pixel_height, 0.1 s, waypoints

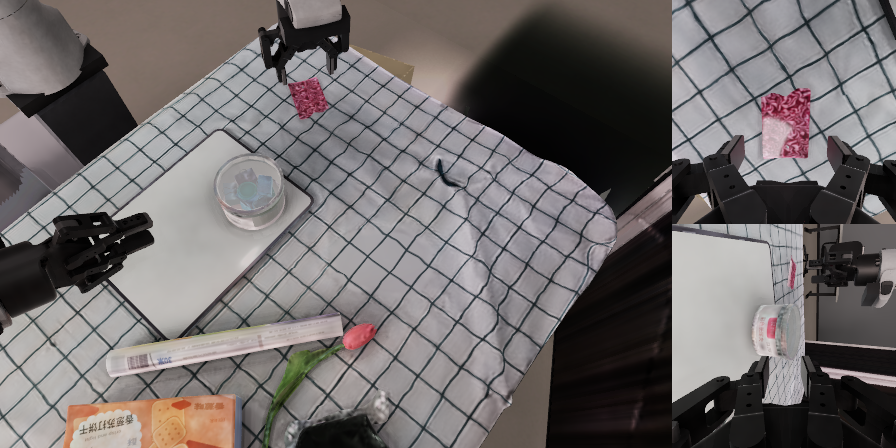R -255 517 243, 74 33 58, 26 -94 21, 30. L -49 560 562, -1 100 -1, -95 -1 -30, 73. Camera 621, 0 90 44, 100 0 0

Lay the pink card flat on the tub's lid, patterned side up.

R137233105501500499499 L308089022500499499500
